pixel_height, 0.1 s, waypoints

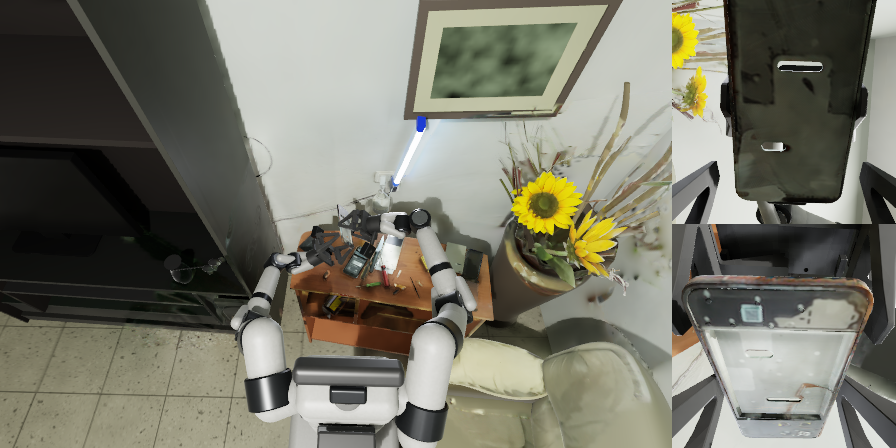R 19 1070 659, -83 52 19, -54 -84 -5, 69. L 9 1079 614, 83 -51 22, -52 -85 -1, 88. Camera 1279, -1 85 53, 100 2 0

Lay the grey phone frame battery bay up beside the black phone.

R347228209500500501489 L336245184500500500501
